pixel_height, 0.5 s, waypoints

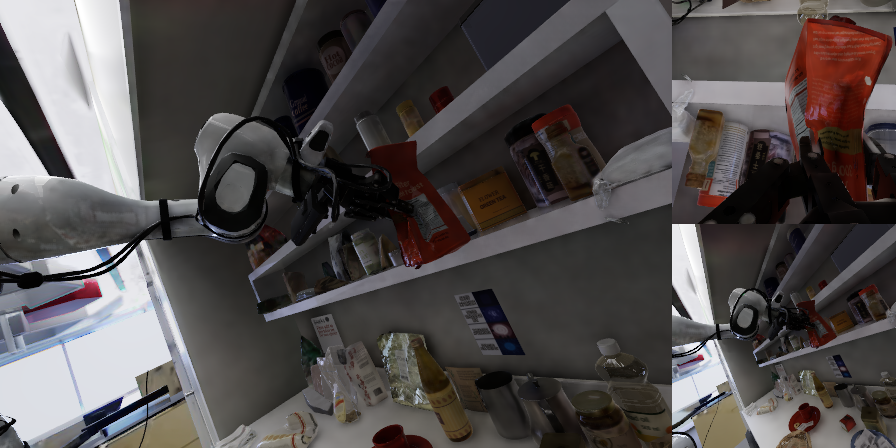R 148 -45 559, 71 66 25, -40 8 91, 28. Camera 543, 6 -13 99, 91 41 0

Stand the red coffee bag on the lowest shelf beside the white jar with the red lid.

R418196604497498499472
